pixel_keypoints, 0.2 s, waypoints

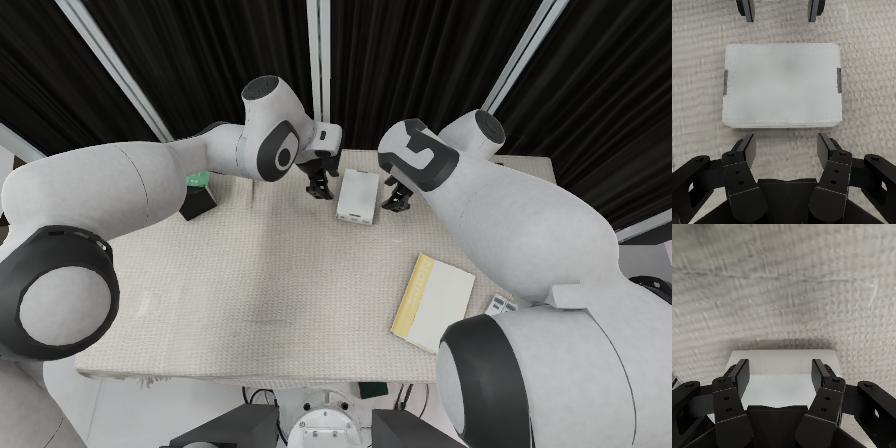R 130 -76 886, -39 27 88, -19 91 -36, 56. L -12 -99 889, 36 41 84, -19 91 -37, 56. Camera 863, 2 -36 -93

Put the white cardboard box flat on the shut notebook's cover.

R578435531552444525549480529 L475408533492463533497429528
